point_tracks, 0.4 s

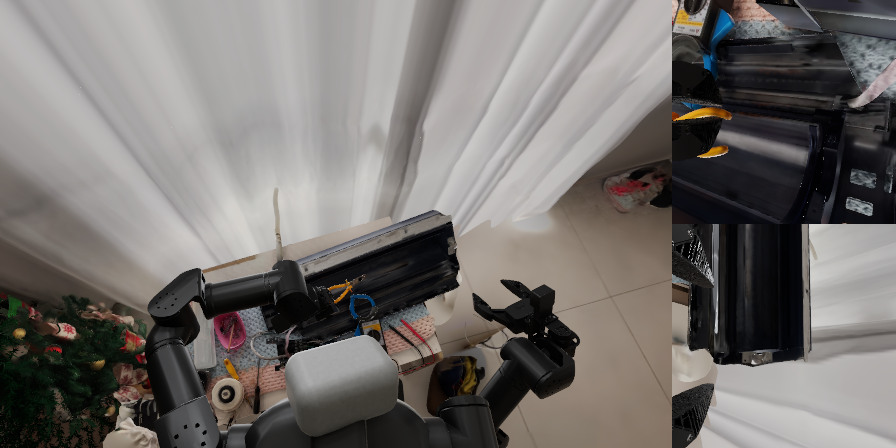R 422 175 1134, -37 -42 83, 91 -35 23, 92. L -7 242 1234, 24 17 96, -46 -85 26, 10. Camera 1312, 1 -41 -91
0: (516.7, 311.6, 1.035)
1: (468.6, 293.6, 1.121)
2: (501.4, 278.4, 1.147)
10: (323.4, 303.4, 1.119)
11: (331.5, 298.3, 1.237)
12: (336.0, 307.0, 1.230)

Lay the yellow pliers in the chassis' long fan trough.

10: (322.3, 300.4, 1.127)
11: (329.4, 296.1, 1.246)
12: (332.0, 302.1, 1.242)
